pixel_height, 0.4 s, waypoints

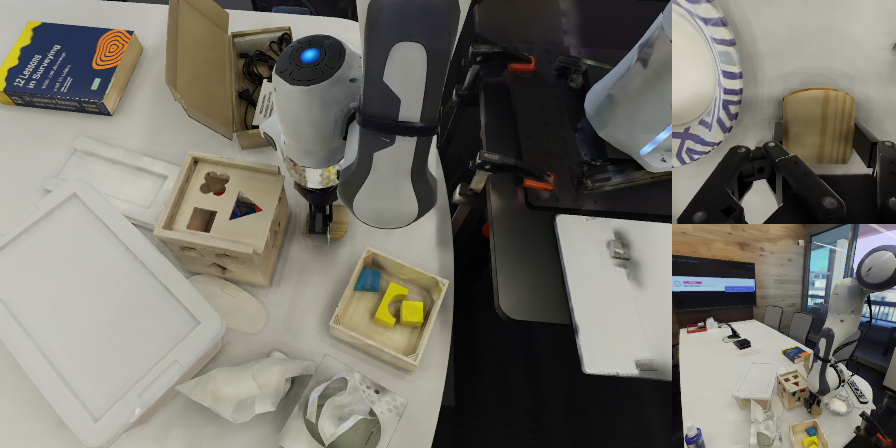R -25 659 335, 2 100 0, -6 0 -100, 63. Camera 679, -1 90 45, 100 1 0

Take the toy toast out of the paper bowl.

R323223009501501501460
